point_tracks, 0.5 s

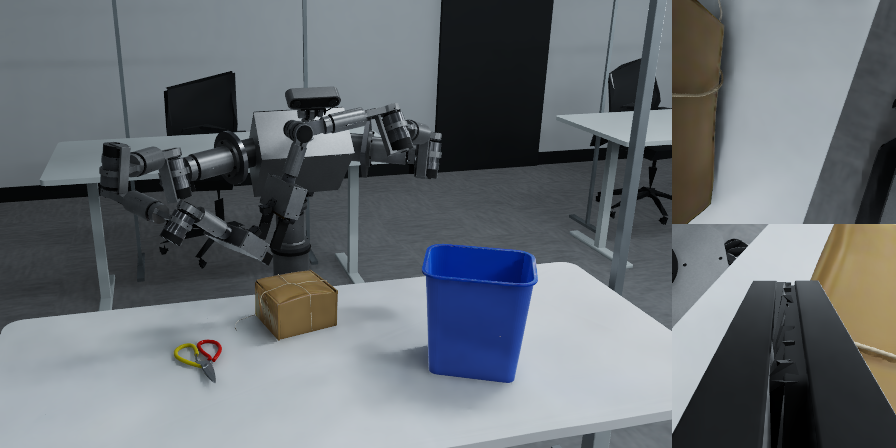R -180 87 1820, 52 41 75, 74 23 -63, 0. L -179 40 1894, -32 94 13, -53 -29 79, 72. Base. Camera 870, 0 -94 -34
0: (236.5, 239.4, 1.729)
1: (263.0, 256.9, 1.826)
2: (268.3, 258.9, 1.813)
10: (282.7, 196.7, 1.878)
11: (261.1, 233.9, 1.930)
12: (276.9, 244.6, 1.857)
base: (0.000, 0.000, 0.000)

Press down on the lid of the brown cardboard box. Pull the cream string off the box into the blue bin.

0: (236.5, 239.4, 1.729)
1: (263.0, 256.9, 1.826)
2: (268.2, 259.0, 1.813)
10: (282.7, 196.8, 1.878)
11: (261.1, 234.0, 1.930)
12: (276.9, 244.7, 1.857)
base: (0.025, -0.003, 0.000)
